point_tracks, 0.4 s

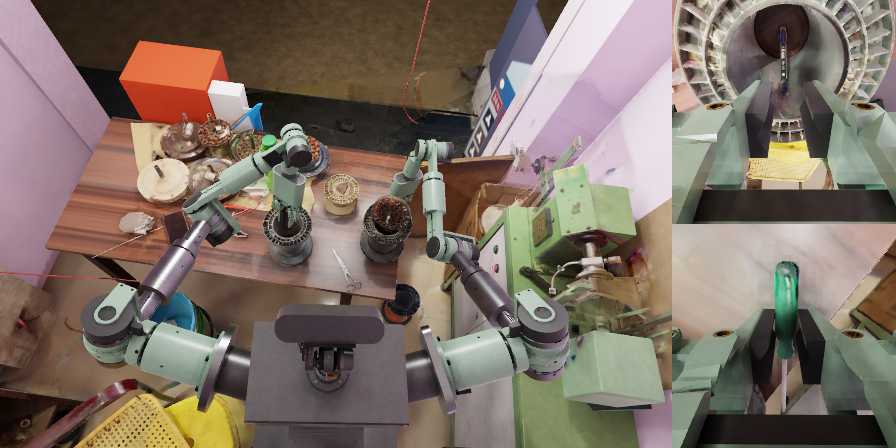R 219 -64 1521, -10 48 87, 92 -30 27, 14. L -155 -14 1284, -14 63 76, 83 50 -26, 18. Camera 1345, 2 -46 -89
0: (403.3, 188.6, 1.416)
1: (391.4, 208.1, 1.516)
2: (399.6, 205.4, 1.525)
10: (288.0, 192.8, 1.193)
11: (291.0, 222.5, 1.279)
12: (281.3, 216.5, 1.289)

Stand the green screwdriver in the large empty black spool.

0: (392.6, 174.0, 1.363)
1: (379.8, 194.4, 1.463)
2: (383.8, 191.8, 1.471)
10: (279.8, 193.5, 1.177)
11: (293.9, 219.5, 1.270)
12: (284.8, 210.9, 1.290)
